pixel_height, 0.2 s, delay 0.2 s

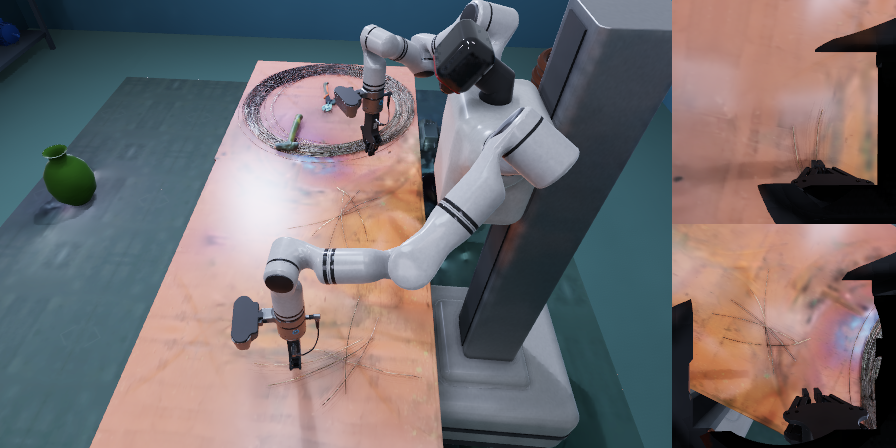R 101 791 1078, 0 100 0, -41 0 91, 12. L -83 910 471, 0 100 0, -9 0 100, 1. Camera 930, 0 71 70, 100 0 0

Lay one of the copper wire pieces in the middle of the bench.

R370150139500500500499 L305333043501515500499
